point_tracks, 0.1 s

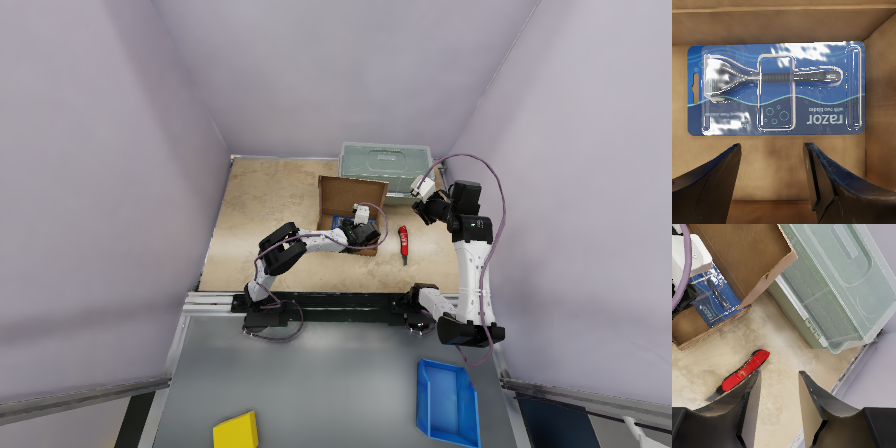R 279 -60 794, -41 -36 84, 64 -77 -1, 36. L 74 46 1027, 5 -32 95, 99 13 -1, 60. Camera 978, 2 -47 -88
0: (448.6, 218.3, 0.693)
1: (414.1, 212.5, 0.794)
2: (424.9, 199.7, 0.793)
10: (353.8, 246.0, 0.913)
11: (362.4, 235.9, 1.027)
12: (344.0, 233.4, 1.027)

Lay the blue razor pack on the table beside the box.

0: (448.6, 218.3, 0.693)
1: (414.1, 212.6, 0.794)
2: (424.9, 199.7, 0.793)
10: (354.4, 243.4, 0.933)
11: (363.6, 233.7, 1.045)
12: (345.3, 231.3, 1.048)
